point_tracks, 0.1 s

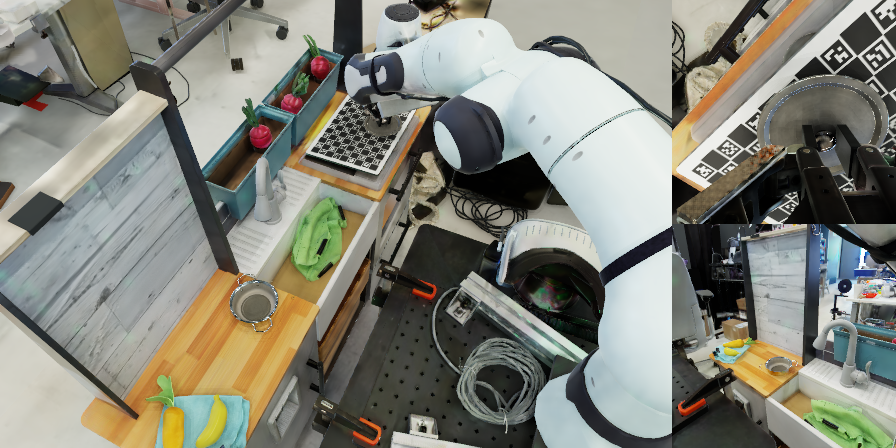R 123 -268 1263, -1 43 90, -94 30 -16, 18. Camera 915, 0 -61 -79
0: (388.9, 88.7, 1.155)
1: (390.4, 118.2, 1.266)
2: (376.9, 122.1, 1.261)

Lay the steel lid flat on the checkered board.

0: (388.6, 91.4, 1.166)
1: (385.9, 121.0, 1.277)
2: (378.8, 122.9, 1.273)
